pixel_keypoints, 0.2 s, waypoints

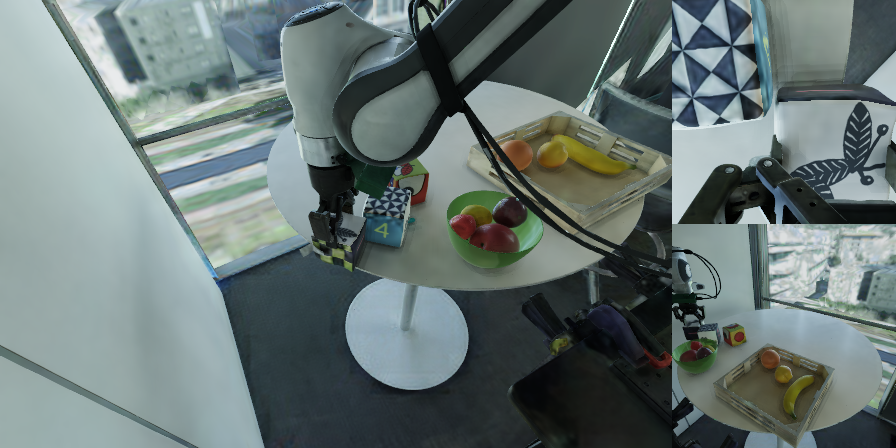R 6 12 593, 9 70 70, -40 67 -62, 69. Camera 496, -9 -70 -71

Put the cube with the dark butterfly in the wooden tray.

R498434502508499481498526524
